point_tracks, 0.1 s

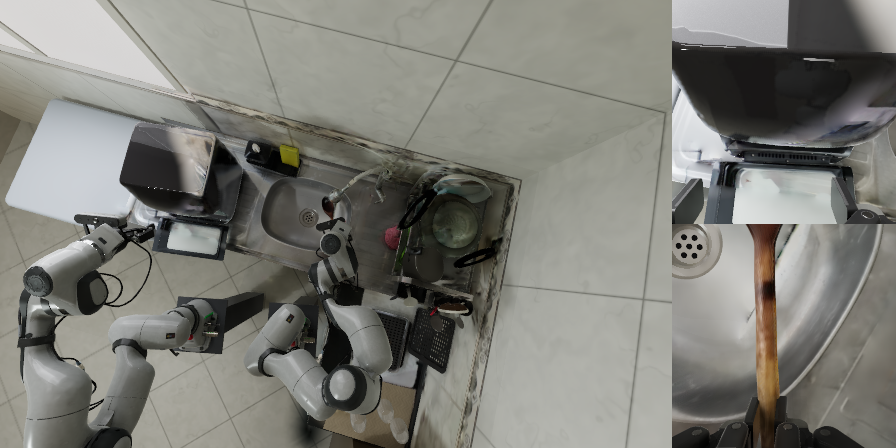R 12 78 1322, 9 2 100, 95 -29 -8, 14. L -654 2 970, 3 -37 93, 100 10 1, 89. Camera 1514, 0 -15 -99
0: (336.5, 242.2, 1.203)
1: (335.1, 242.3, 1.323)
2: (342.3, 240.1, 1.321)
10: (113.9, 239.8, 0.859)
11: (156.8, 226.2, 0.971)
12: (124.1, 223.0, 0.970)

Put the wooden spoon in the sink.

0: (322.6, 237.1, 1.251)
1: (325.0, 238.4, 1.371)
2: (328.8, 236.6, 1.369)
